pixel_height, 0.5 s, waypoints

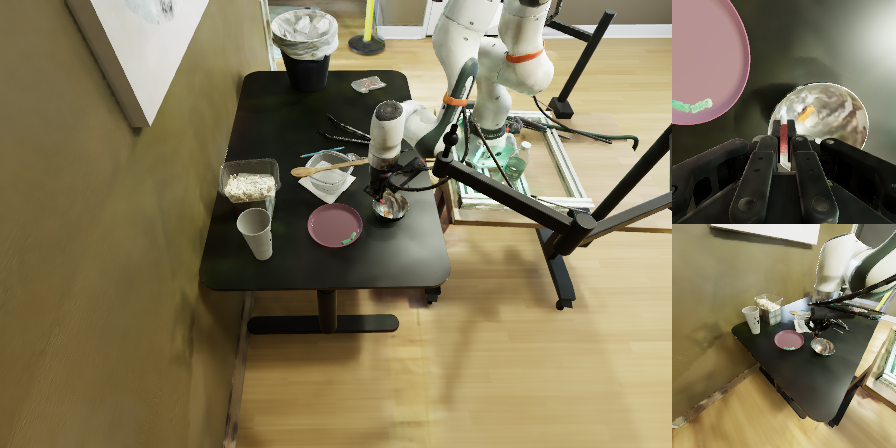R 141 923 800, 2 100 2, 72 -3 69, 9. Camera 1037, 0 80 60, 100 0 0

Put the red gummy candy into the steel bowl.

R392198081498504503492
